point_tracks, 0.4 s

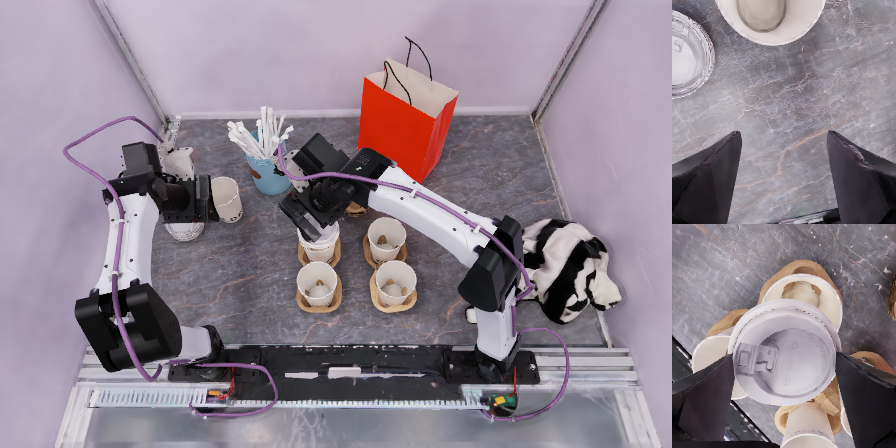R -41 -4 866, -43 22 88, 60 -66 46, 77. L -303 -18 926, 23 -2 97, 97 -2 -23, 63. Camera 953, -3 -49 -87
0: (342.1, 208.1, 0.761)
1: (302.2, 237.7, 0.844)
2: (330.7, 207.6, 0.888)
10: (168.7, 215.9, 0.809)
11: (218.7, 215.4, 0.916)
12: (185.6, 216.3, 0.935)

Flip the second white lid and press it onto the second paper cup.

0: (340.8, 211.6, 0.774)
1: (307.4, 239.3, 0.867)
2: (334.0, 208.7, 0.902)
10: (158.9, 198.6, 0.852)
11: (201.4, 210.3, 0.966)
12: (168.1, 217.3, 0.969)
